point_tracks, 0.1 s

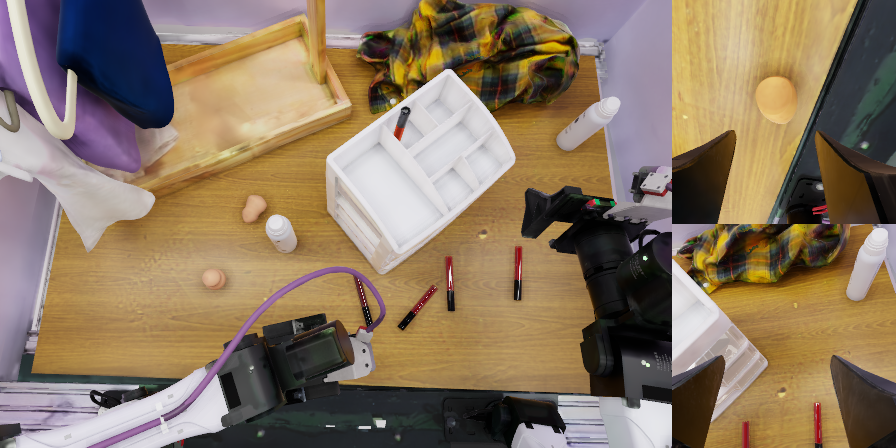R 323 -38 608, 4 -83 55, 99 12 10, 86. L -72 222 711, 23 18 95, 20 95 -23, 66. Camera 826, 1 -24 -97
0: (587.6, 273.4, 0.542)
1: (529.0, 192.4, 0.603)
2: (598.6, 202.0, 0.614)
10: (264.0, 368.5, 0.597)
11: (297.3, 385.5, 0.701)
12: (287.9, 332.3, 0.721)

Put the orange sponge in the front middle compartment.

0: (587.7, 273.3, 0.542)
1: (529.1, 192.3, 0.603)
2: (598.7, 201.9, 0.614)
10: (263.9, 368.2, 0.597)
11: (297.2, 385.3, 0.701)
12: (287.8, 332.1, 0.721)
